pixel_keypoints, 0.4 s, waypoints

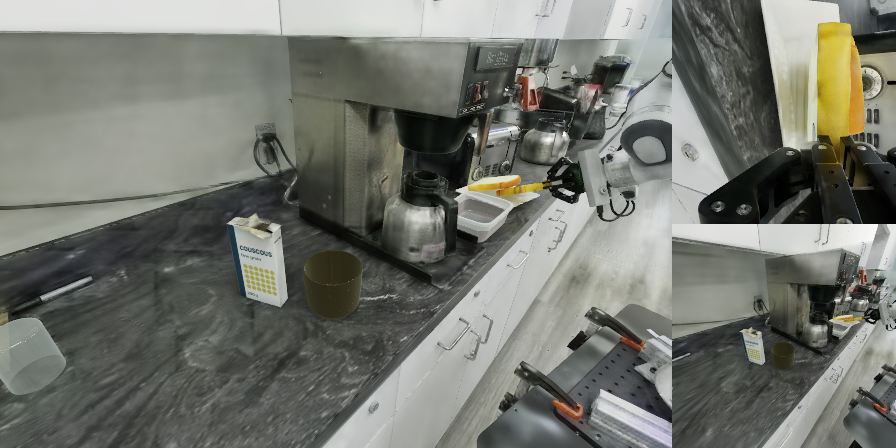R 593 -110 939, -50 12 86, -19 -98 3, 10. Camera 438, -1 -88 -48

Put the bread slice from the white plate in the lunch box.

R773382438725424432720415437
